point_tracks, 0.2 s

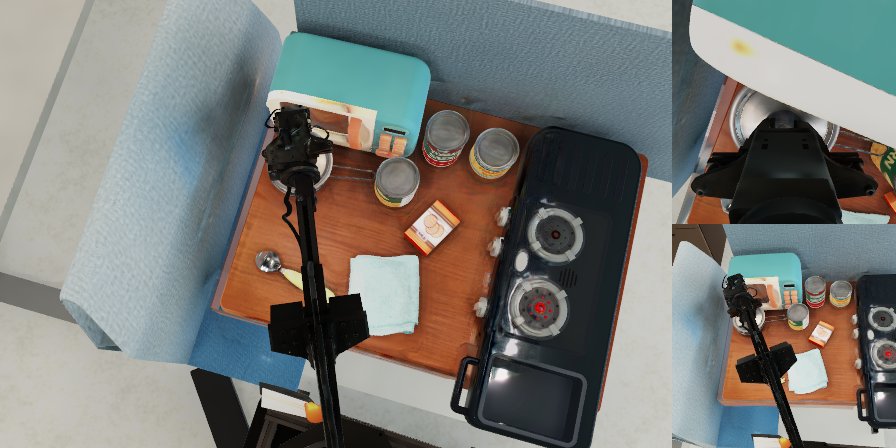R -55 -95 1022, 0 20 98, 99 -15 3, 16. Camera 1039, -1 -21 -98
0: (294.4, 133.9, 0.904)
1: (287.4, 162.1, 1.021)
2: (311.3, 158.5, 1.022)

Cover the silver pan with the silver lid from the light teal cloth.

0: (293.4, 138.7, 0.913)
1: (291.9, 165.0, 1.030)
2: (305.1, 163.2, 1.031)
